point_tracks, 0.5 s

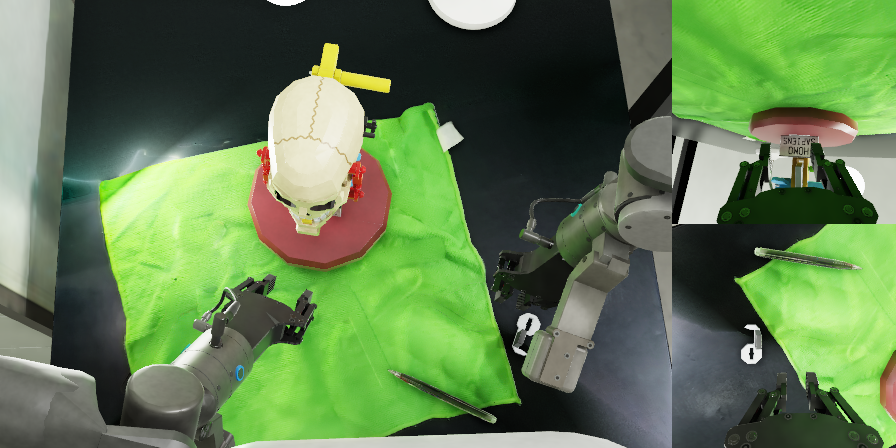R 189 78 828, -25 40 88, -93 -34 -11, 18. L -54 75 840, 34 -33 88, -91 -35 21, 37. Camera 891, 0 -31 -95
0: (571.7, 255.9, 0.722)
1: (529.6, 302.8, 0.830)
2: (497.0, 291.1, 0.826)
10: (236.4, 344.8, 0.734)
11: (262.5, 283.2, 0.846)
12: (310.1, 303.0, 0.834)

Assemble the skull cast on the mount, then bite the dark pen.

0: (565.9, 272.7, 0.724)
1: (535.4, 316.2, 0.833)
2: (501.6, 303.2, 0.833)
10: (236.6, 345.0, 0.734)
11: (263.1, 283.6, 0.846)
12: (309.6, 302.8, 0.834)
